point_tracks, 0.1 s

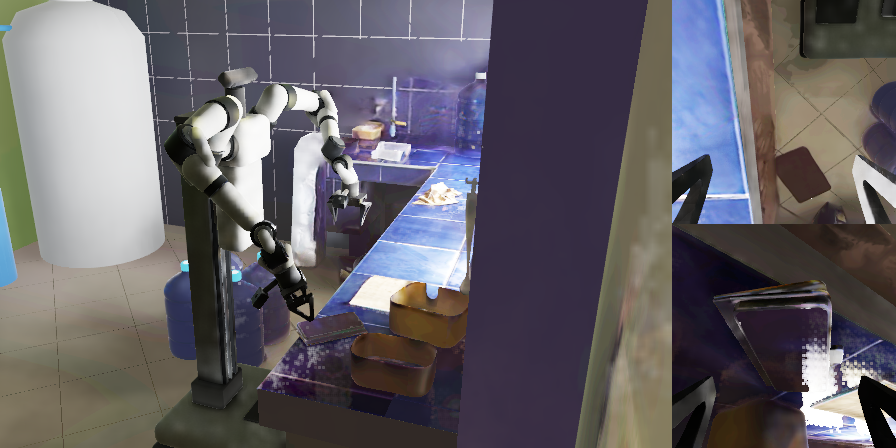R -76 216 1573, 42 81 41, -24 -34 91, 89. L 41 -13 2047, -3 94 34, -93 -15 33, 89. Camera 819, 0 -94 -34
0: (285.2, 271.9, 1.524)
1: (310.6, 318.7, 1.523)
2: (302.3, 299.0, 1.623)
10: (349.9, 185.4, 2.006)
11: (333.1, 217.7, 2.065)
12: (364.0, 222.6, 2.029)

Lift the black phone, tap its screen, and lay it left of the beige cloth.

0: (286.5, 274.9, 1.524)
1: (312.9, 321.0, 1.526)
2: (303.0, 301.2, 1.624)
10: (349.9, 185.4, 2.006)
11: (333.2, 217.7, 2.065)
12: (364.0, 222.5, 2.029)
